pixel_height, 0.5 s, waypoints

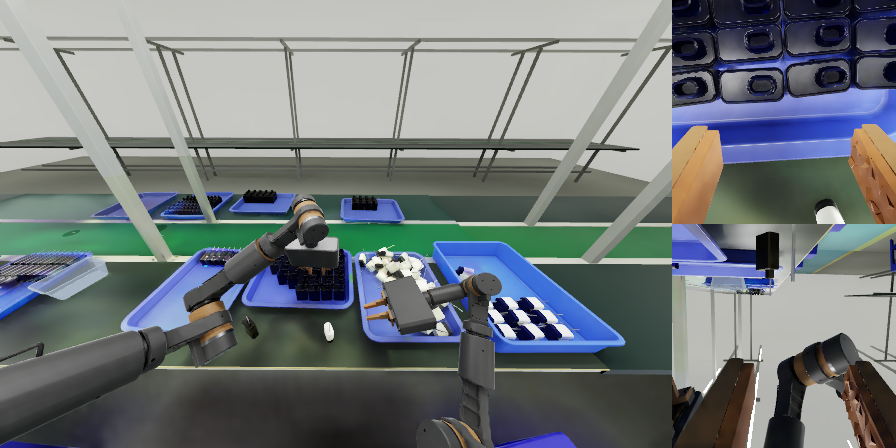R 95 481 313, -96 26 -8, 8 0 -100, 26. L -60 449 433, 3 97 25, 100 -1 -8, 36. Base. Camera 613, 0 53 85, 100 0 0

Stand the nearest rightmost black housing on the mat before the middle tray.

R370312131500500500501 L341280102502498501501 B500500500
